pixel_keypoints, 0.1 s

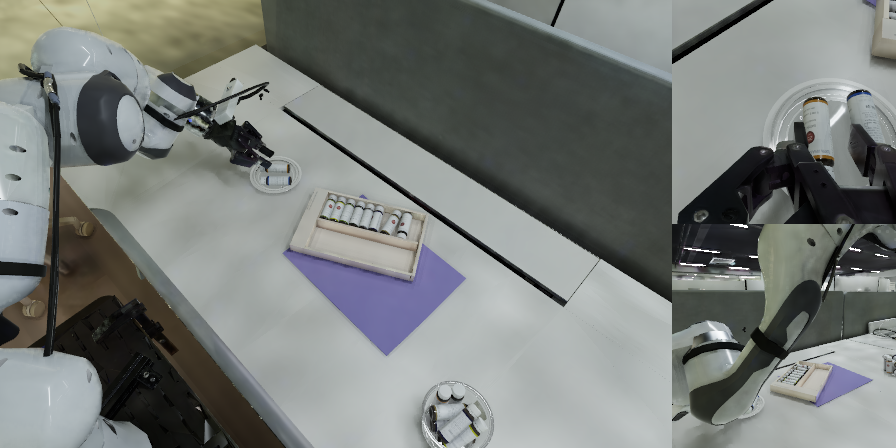R -175 -169 1120, 76 44 47, -6 78 -62, 32. Camera 833, 0 -61 -79

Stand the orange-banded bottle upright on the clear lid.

R393371513436395514433420510
